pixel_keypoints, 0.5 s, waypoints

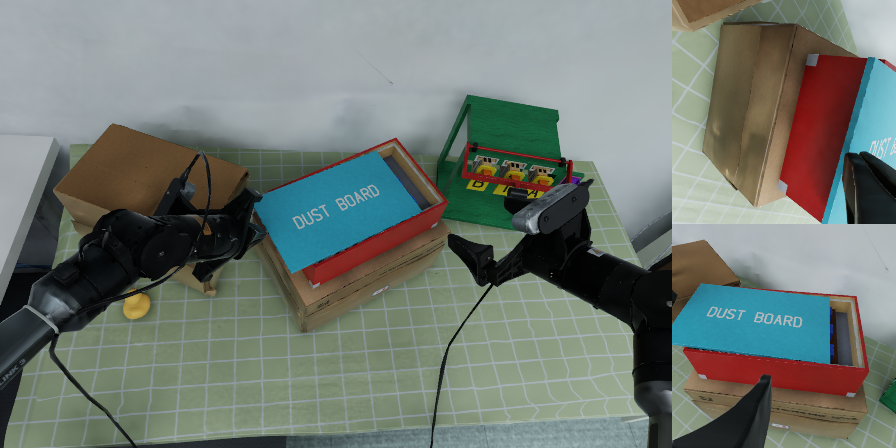R 198 0 609, -55 -37 75, 81 -47 36, 100. L -118 12 672, 39 -3 92, 55 -79 -26, 0. Camera 849, 9 -51 -86

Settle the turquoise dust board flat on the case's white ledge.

R732559500615534499680468501 L373521511427514512419530510
